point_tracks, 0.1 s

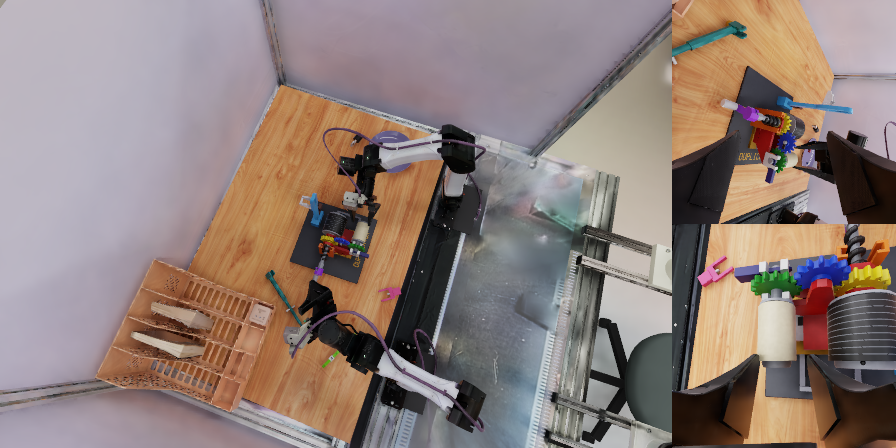R 84 -11 1300, -15 96 22, -94 -21 27, 51. L -64 204 1118, -66 -42 63, -8 -78 -61, 84. Camera 1349, 0 -30 -95
0: (367.6, 184.4, 1.274)
1: (372.1, 222.8, 1.291)
2: (351.3, 218.4, 1.310)
10: (341.7, 321.2, 1.043)
11: (311.1, 283.8, 1.086)
12: (315.4, 308.7, 1.150)

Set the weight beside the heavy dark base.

0: (369.1, 182.0, 1.274)
1: (373.8, 220.3, 1.292)
2: (353.3, 216.0, 1.313)
10: (341.7, 321.2, 1.043)
11: (311.1, 283.7, 1.086)
12: (315.4, 308.6, 1.150)
